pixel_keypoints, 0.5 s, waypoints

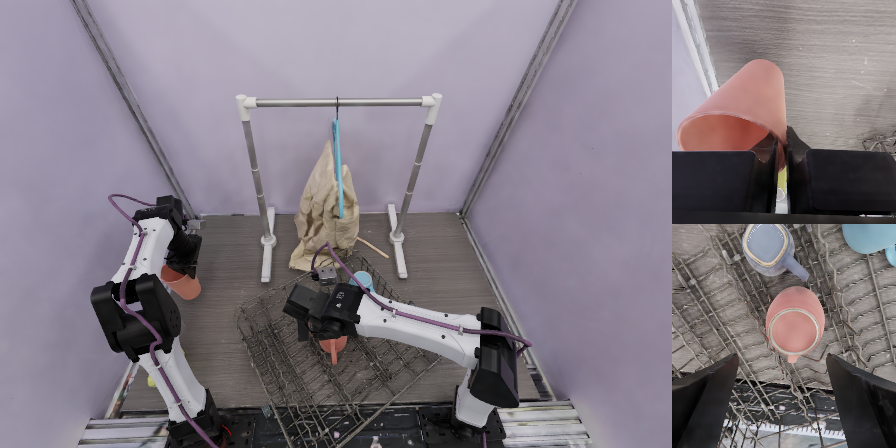R -24 263 701, -10 22 97, 99 -9 13, 88. L -432 146 822, -9 52 85, 100 3 9, 6. Camera 851, 0 -68 -73

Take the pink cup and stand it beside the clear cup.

R494668515473659521516648508 L345554524361581518356581518
